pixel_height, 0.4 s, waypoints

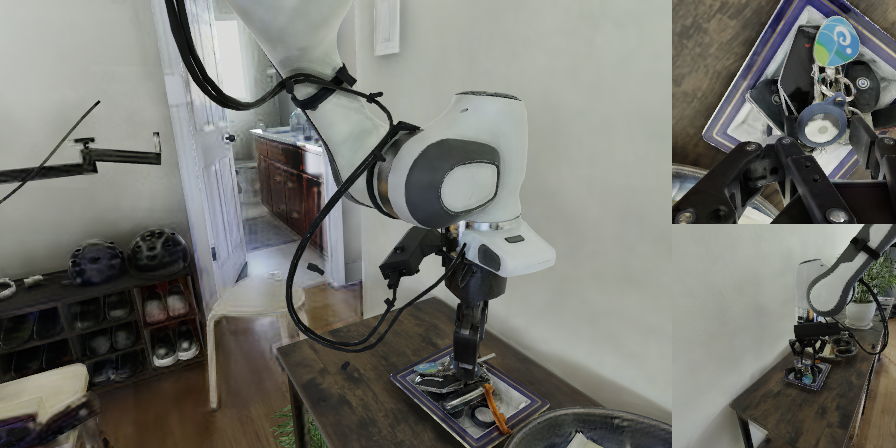R 162 362 448, 0 100 1, 43 -1 90, 43. Camera 433, -2 33 95, 100 5 0

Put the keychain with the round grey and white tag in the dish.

R468353085500500500507
